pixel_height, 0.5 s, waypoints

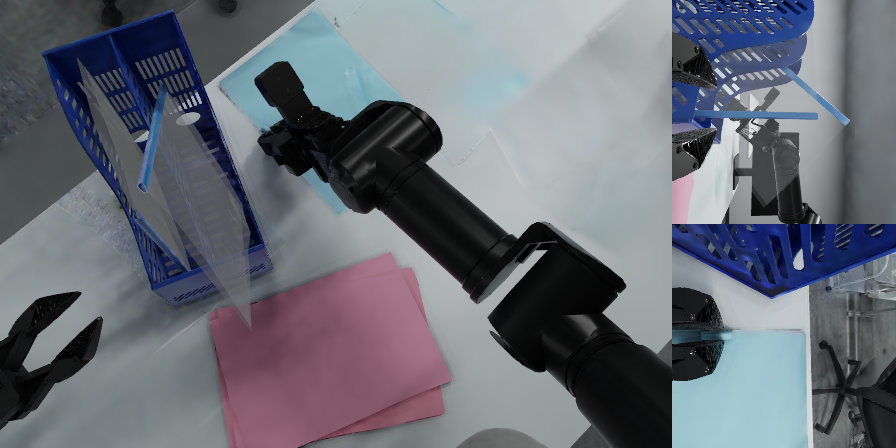R -104 987 470, -43 77 48, 75 0 66, 9. L -316 838 155, 72 -17 67, 68 0 -73, 40. Camera 1006, 0 95 31, 100 0 0

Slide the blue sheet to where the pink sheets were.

R271132020500500500514 L084311167501501499501
